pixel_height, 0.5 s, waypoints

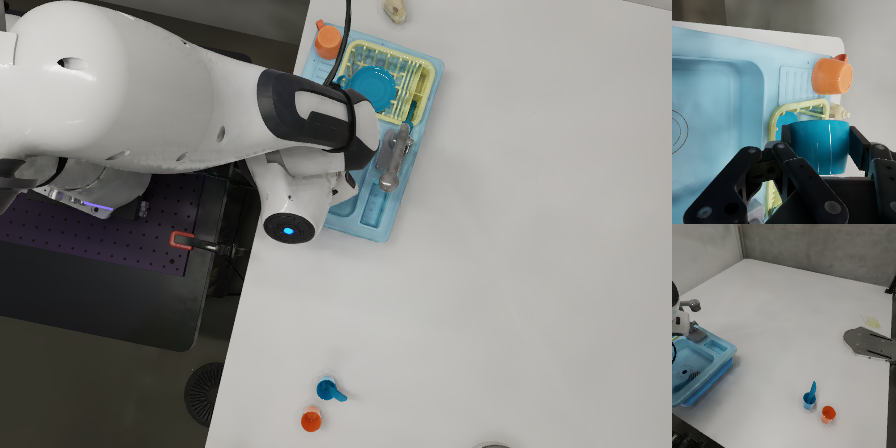R -10 865 275, 14 68 72, 17 -73 66, 53. Camera 1053, 0 100 6, 100 0 0

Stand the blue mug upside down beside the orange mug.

R321083187492420431460
